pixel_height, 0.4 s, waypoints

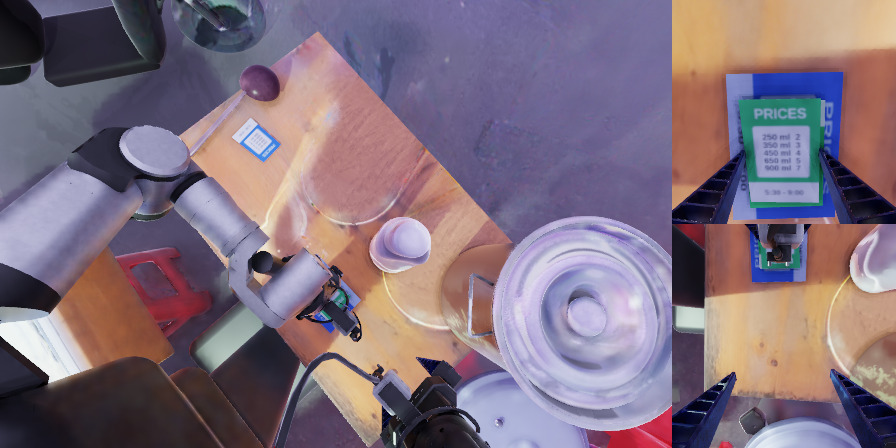R 127 580 -220, -19 96 18, 68 0 73, 96. L -24 741 -79, 19 97 -17, -68 1 -73, 74. Camera 761, 1 99 13, 100 -1 0

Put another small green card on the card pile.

R402380181500500500499 L325295020499500500522
